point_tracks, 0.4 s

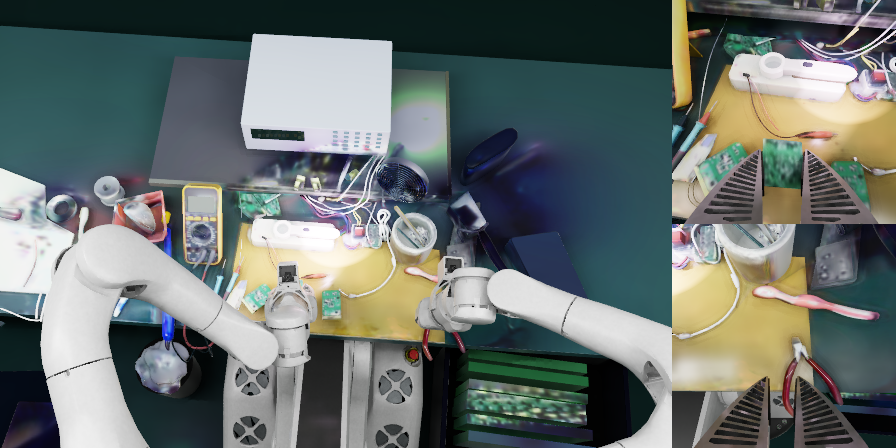R 200 205 1266, -6 28 96, 100 9 3, 29. L -96 146 1307, -5 -11 99, 100 -6 4, 46. Camera 1316, 2 -40 -92
0: (442.8, 312.6, 1.151)
1: (418.6, 319.4, 1.265)
2: (441.2, 321.3, 1.266)
10: (291.2, 303.5, 1.188)
11: (307.4, 289.2, 1.308)
12: (277.6, 291.1, 1.306)

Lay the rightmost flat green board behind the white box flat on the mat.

0: (441.2, 314.7, 1.156)
1: (418.9, 323.7, 1.269)
2: (442.2, 326.8, 1.268)
10: (294.7, 312.1, 1.212)
11: (308.0, 297.6, 1.332)
12: (283.8, 299.0, 1.330)
